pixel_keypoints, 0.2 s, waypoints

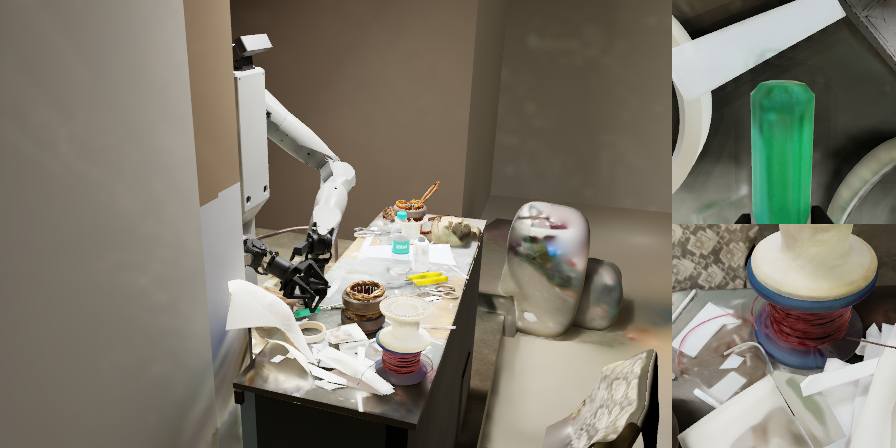R -49 181 1673, 87 46 -18, -36 34 -87, 89. L -79 260 1869, -13 96 26, -47 -29 84, 21. Camera 928, 0 -94 -34

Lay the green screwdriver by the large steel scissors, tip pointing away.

L482561496477614491480618500
